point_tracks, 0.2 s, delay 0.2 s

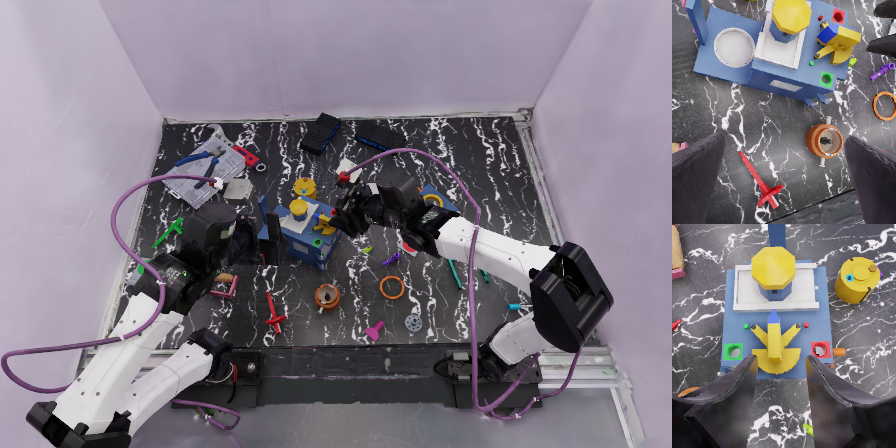R 2 -22 906, -80 -16 57, 47 -76 45, 36. L -145 32 827, 35 -35 87, 94 7 -34, 86. Camera 962, -1 -50 -87
0: (384.0, 222.5, 0.837)
1: (330.7, 223.6, 0.893)
2: (342.6, 204.5, 0.918)
10: (230.2, 266.6, 0.723)
11: (287.8, 242.4, 0.809)
12: (241.6, 237.9, 0.845)

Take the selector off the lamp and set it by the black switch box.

0: (382.4, 222.5, 0.836)
1: (328.5, 223.9, 0.890)
2: (340.0, 204.2, 0.915)
10: (230.2, 266.6, 0.723)
11: (287.8, 242.4, 0.808)
12: (241.6, 237.9, 0.845)
